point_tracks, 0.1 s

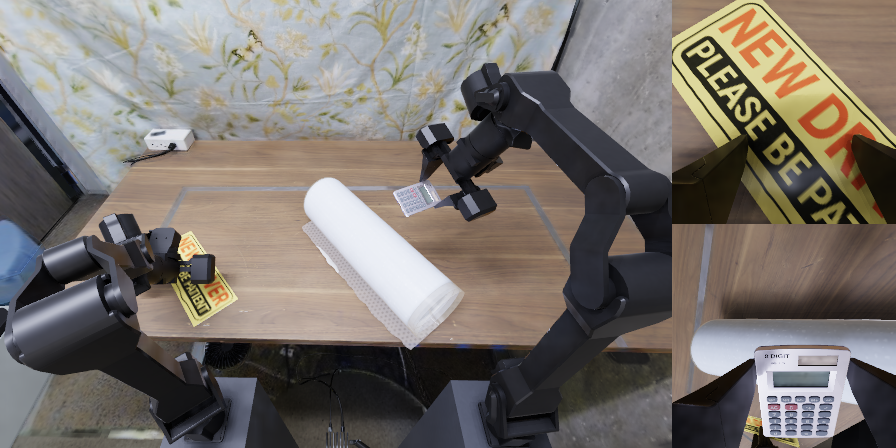R 186 -65 615, -32 42 85, 40 87 -28, 52. L -351 108 734, 2 15 99, 100 -2 -1, 67. Camera 623, -1 -68 -73
0: (473.5, 153.3, 0.513)
1: (422.3, 175.5, 0.625)
2: (440.3, 206.6, 0.605)
10: (155.8, 270.0, 0.616)
11: (204.3, 269.8, 0.734)
12: (167.2, 270.4, 0.735)

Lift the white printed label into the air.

0: (475.6, 153.1, 0.498)
1: (427.0, 183.0, 0.604)
2: (434.9, 197.1, 0.597)
10: (152.6, 266.0, 0.605)
11: (202.2, 265.9, 0.724)
12: (164.2, 266.2, 0.724)
